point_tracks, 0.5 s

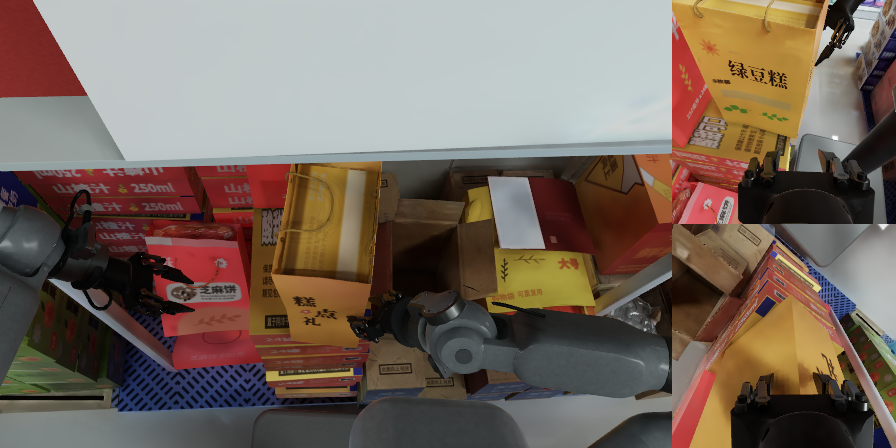R 44 156 1050, -40 1 92, -75 58 -33, 53. L -252 122 980, 63 32 71, 16 84 -52, 52. Camera 1077, 2 -43 -90
0: (392.4, 318.6, 0.939)
1: (374.9, 296.8, 1.062)
2: (345.6, 322.0, 1.038)
10: (125.6, 277.6, 0.896)
11: (188.7, 315.0, 0.962)
12: (187.7, 276.6, 0.999)

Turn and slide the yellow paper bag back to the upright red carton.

0: (407.2, 303.4, 0.941)
1: (387.5, 280.6, 1.062)
2: (359.0, 305.6, 1.040)
10: (125.6, 277.6, 0.896)
11: (188.8, 315.0, 0.962)
12: (187.8, 276.6, 0.999)
